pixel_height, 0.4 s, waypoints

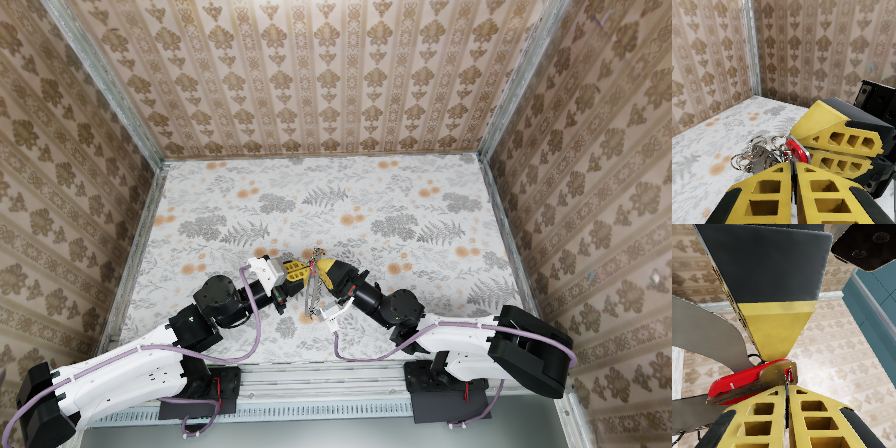R -37 695 333, -80 -29 52, 26 -96 -14, 1. L -74 696 322, 85 5 53, 53 -1 -85, 2. Camera 973, -1 85 53, 100 1 0

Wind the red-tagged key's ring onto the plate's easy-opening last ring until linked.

R322265282502501501499 L305271277500501500498
